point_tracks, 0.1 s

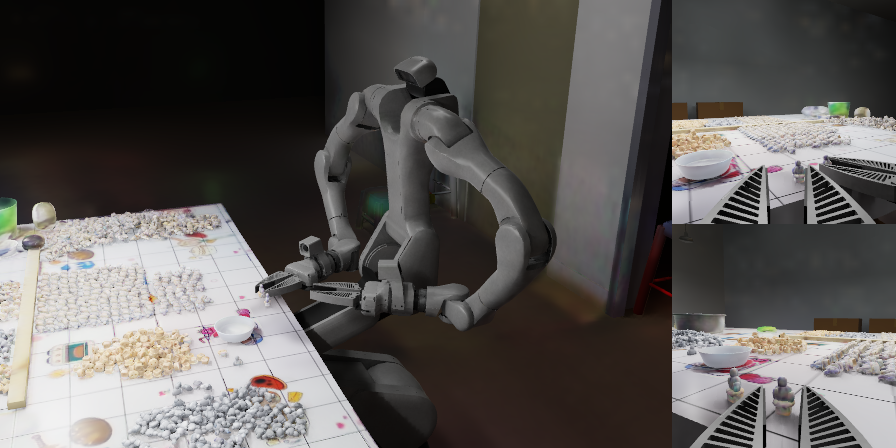R -188 174 1829, -68 25 -69, -74 -24 63, 31. L -46 167 1719, -99 -7 13, 15 -34 93, 32. Base. Camera 805, 0 -94 -34
0: (297.2, 276.2, 1.911)
1: (271.2, 293.1, 1.812)
2: (258.1, 287.3, 1.845)
10: (365.8, 295.4, 1.703)
11: (319.3, 286.9, 1.743)
12: (315.7, 296.0, 1.694)
base: (0.000, 0.000, 0.000)

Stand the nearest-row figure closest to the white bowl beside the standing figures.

0: (297.0, 276.3, 1.912)
1: (271.3, 293.4, 1.812)
2: (257.6, 287.3, 1.846)
10: (365.8, 295.3, 1.703)
11: (319.3, 286.8, 1.743)
12: (315.7, 296.1, 1.694)
base: (0.000, 0.000, -0.001)
